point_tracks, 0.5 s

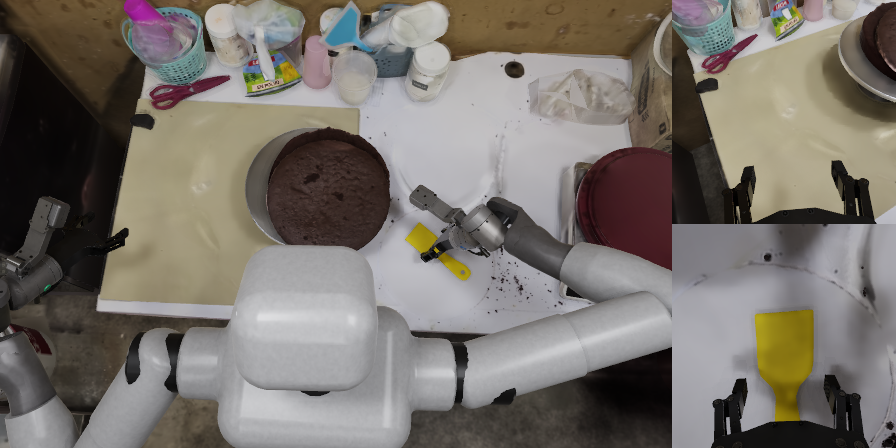R 236 47 1197, -18 15 97, 67 -70 24, 72. L -446 2 980, 35 -50 79, 90 40 -15, 72. Camera 1190, 1 -31 -95
0: (456.3, 237.4, 1.080)
1: (423.1, 257.7, 1.186)
2: (447.4, 230.1, 1.208)
10: (57.9, 259.4, 0.885)
11: (126.6, 234.8, 0.972)
12: (87.1, 215.8, 0.987)

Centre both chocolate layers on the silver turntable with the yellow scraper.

0: (451.9, 235.8, 1.094)
1: (421.7, 258.3, 1.199)
2: (445.7, 230.9, 1.221)
